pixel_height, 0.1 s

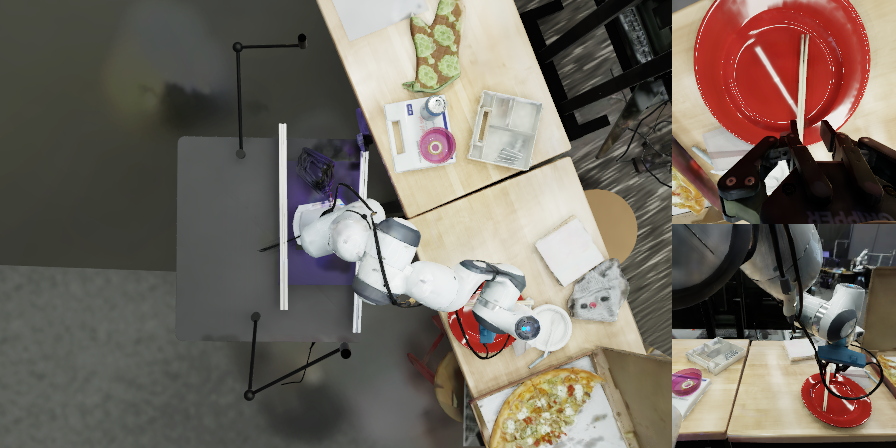R 583 1892 -279, 11 99 1, -4 -1 100, 34. Camera 1988, 3 100 -1, 100 -3 0

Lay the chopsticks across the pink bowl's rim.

R502307084499500500499
